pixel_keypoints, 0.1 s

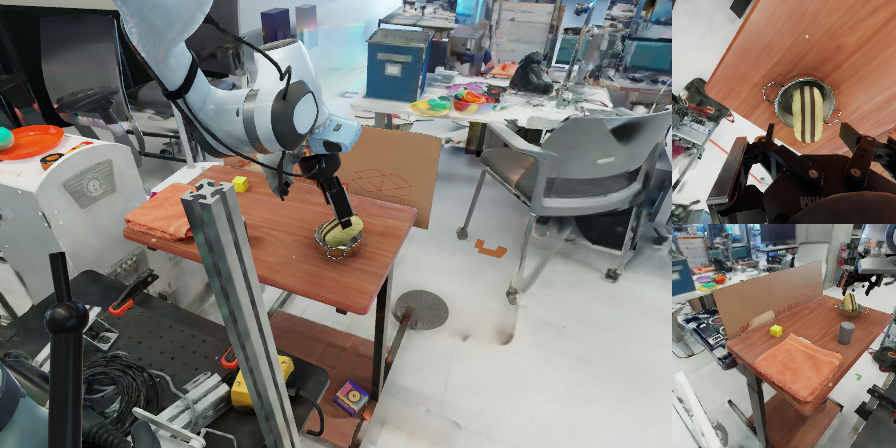R 6 -19 847, 27 72 64, -33 -55 77, 87. Camera 571, -2 -80 -59

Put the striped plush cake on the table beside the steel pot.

R490424519515516519497474517
